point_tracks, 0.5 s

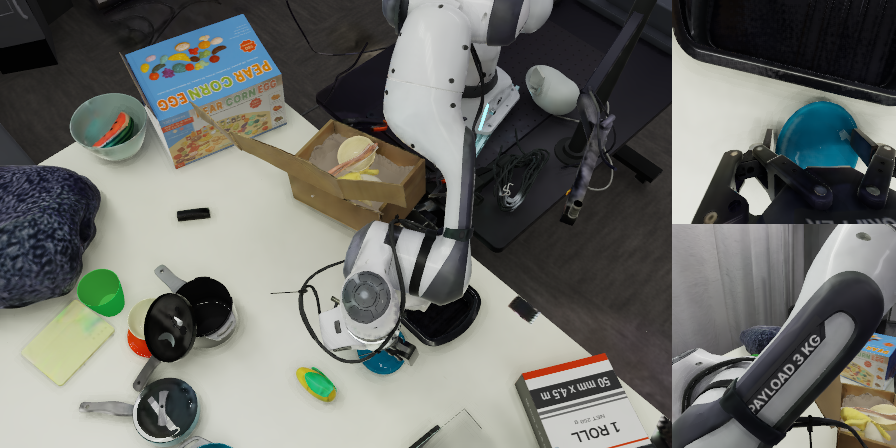R 85 223 1196, 13 35 93, 83 48 -30, 88. Camera 1132, -1 -54 -84
0: (376.7, 330.0, 1.085)
1: (357.0, 327.6, 1.212)
2: (405.9, 358.1, 1.180)

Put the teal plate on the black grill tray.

0: (374.7, 331.8, 1.086)
1: (353.3, 327.6, 1.212)
2: (402.1, 358.1, 1.184)
